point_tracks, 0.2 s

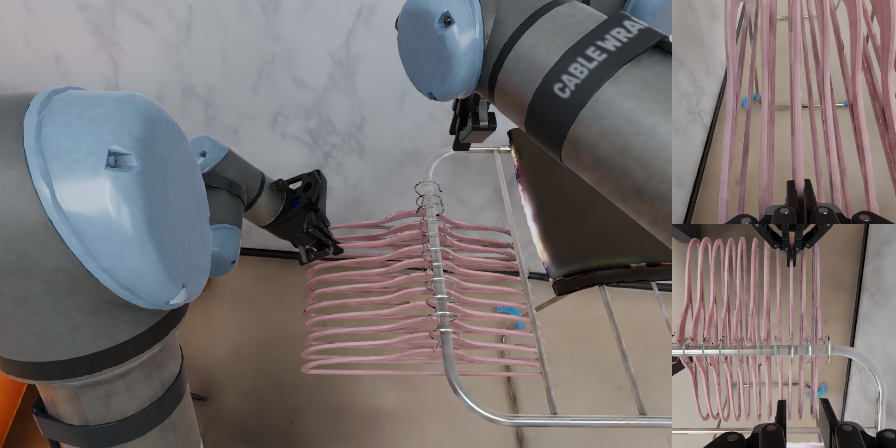R 162 -116 644, 0 54 84, 0 -84 54, 26. L -1 43 891, 62 44 65, -2 84 -54, 7. Camera 761, 0 -54 -84
0: (482.9, 59.5, 0.543)
1: (462.6, 148.5, 0.631)
2: (458.0, 122.5, 0.656)
10: (290.5, 218.6, 0.813)
11: (335.4, 254.5, 0.884)
12: (335.7, 241.7, 0.898)

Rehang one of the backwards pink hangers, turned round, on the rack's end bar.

0: (482.8, 59.6, 0.543)
1: (462.6, 148.6, 0.631)
2: (457.9, 122.5, 0.656)
10: (294.1, 207.9, 0.786)
11: (336.7, 245.3, 0.862)
12: (336.9, 235.5, 0.873)
